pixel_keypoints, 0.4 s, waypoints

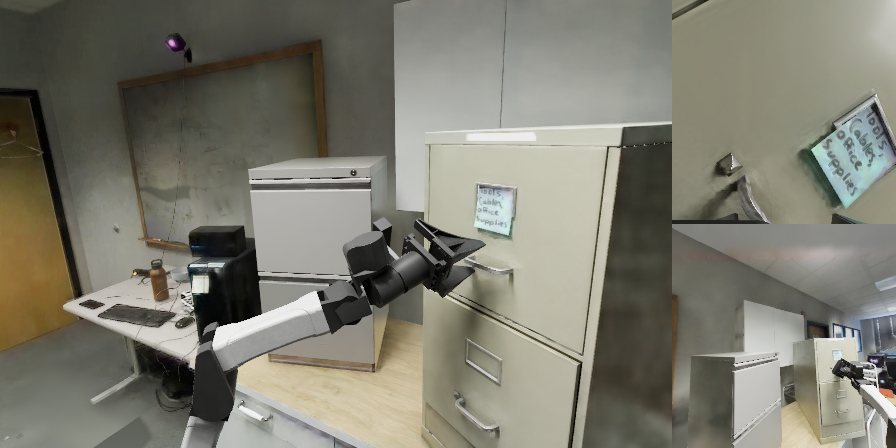R 247 64 682, 84 -41 35, -3 -68 -73, 74. Camera 779, -5 -97 -23

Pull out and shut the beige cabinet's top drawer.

R590608507635583502648539508
